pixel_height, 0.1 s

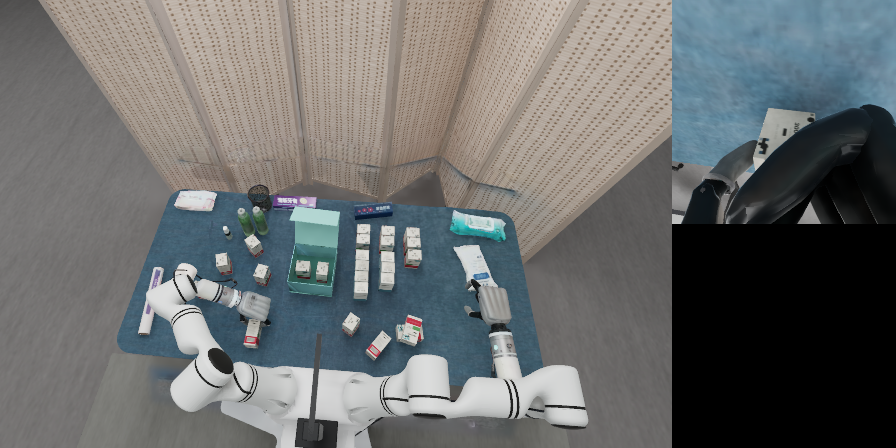R 405 1054 357, -55 73 40, 6 -45 89, 51, tips -22 92 128, -32 139 135, -30 88 80, -45 93 66, -61 88 57. L -286 1278 338, -16 91 -37, 99 14 -8, 38, tips -5 89 129, 12 125 143, 18 90 83, 33 90 74, 51 91 69. Camera 1317, 0 86 51, 100 0 0

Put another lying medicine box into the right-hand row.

R468298263500500500506t500500500i500500500 L254321061509500498483t500500500
